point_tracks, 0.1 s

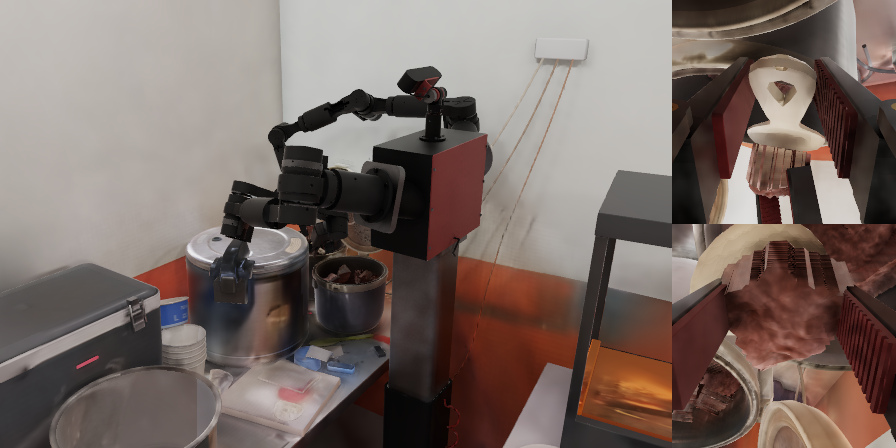R -106 22 2208, 28 90 32, 21 -38 90, 51. L -59 98 2109, -17 41 89, -93 24 -29, 31. Camera 1045, 0 -94 -34
0: (297.2, 199.9, 2.169)
1: (304.7, 233.7, 2.176)
2: (309.6, 226.2, 2.239)
10: (324.7, 238.5, 2.002)
11: (312.4, 253.7, 2.102)
12: (326.1, 250.0, 2.117)

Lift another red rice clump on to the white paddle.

0: (297.3, 199.8, 2.170)
1: (304.7, 233.7, 2.176)
2: (309.6, 226.1, 2.239)
10: (323.8, 237.8, 2.005)
11: (315.9, 252.0, 2.110)
12: (321.3, 250.6, 2.115)
